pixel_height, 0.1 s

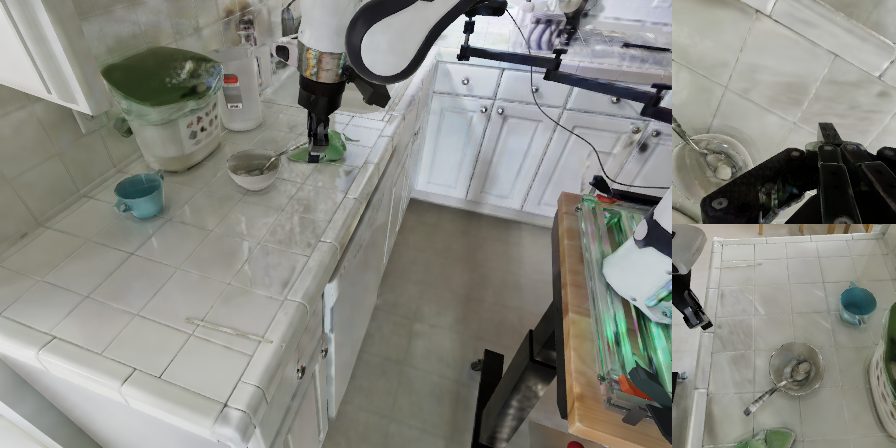R -43 381 630, -14 98 11, 12 13 -98, 0. Camera 537, 0 66 75, 100 0 0

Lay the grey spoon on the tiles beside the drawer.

R299148155492492499515
